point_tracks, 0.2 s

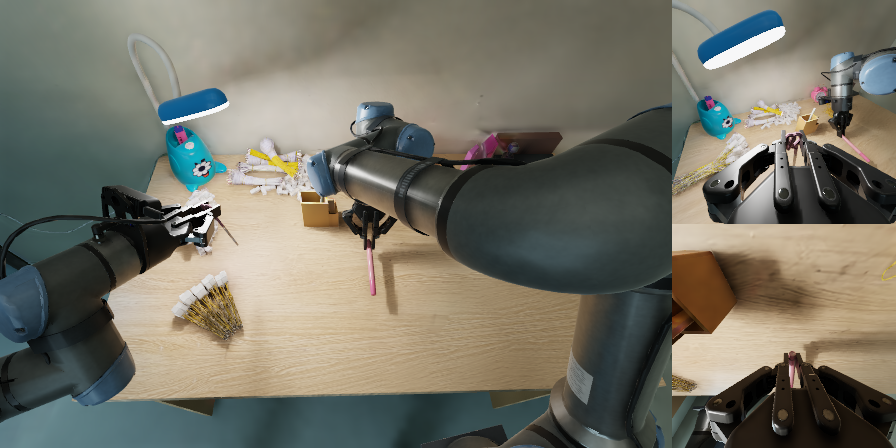R 80 47 842, 0 89 46, 100 -1 2, 13. L -233 -26 644, 42 -40 81, 90 30 -31, 22. Camera 775, 1 -54 -84
0: (371.2, 197.6, 0.787)
1: (362.2, 243.7, 0.842)
2: (376.0, 243.5, 0.843)
10: (154.2, 238.3, 0.546)
11: (218.2, 213.2, 0.637)
12: (200.2, 206.5, 0.650)

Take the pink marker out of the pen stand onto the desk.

0: (371.1, 200.3, 0.795)
1: (364.9, 245.8, 0.850)
2: (373.3, 245.7, 0.850)
10: (154.1, 238.4, 0.546)
11: (213.4, 211.4, 0.641)
12: (204.8, 208.3, 0.647)
